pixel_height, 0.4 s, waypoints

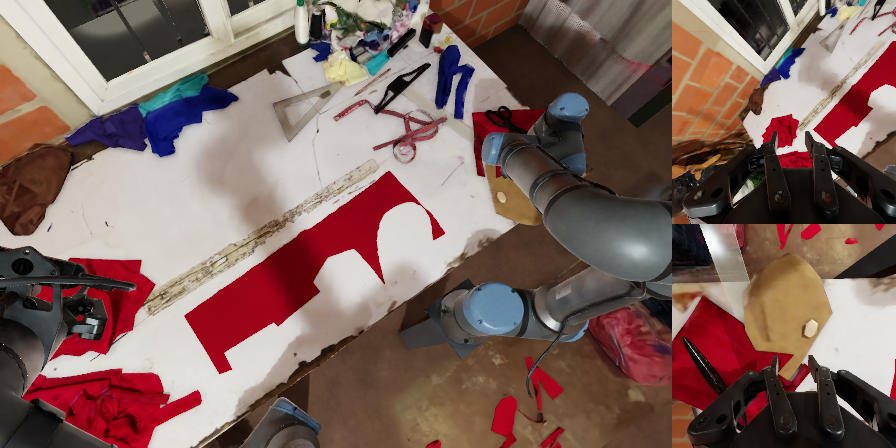R 534 1034 552, 0 100 0, -83 0 -55, 49. L -355 490 88, -34 81 48, 88 45 -13, 45. Camera 1112, 0 94 34, 100 0 0

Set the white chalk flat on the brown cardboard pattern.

R508184072500511500499 L061291621500500500501
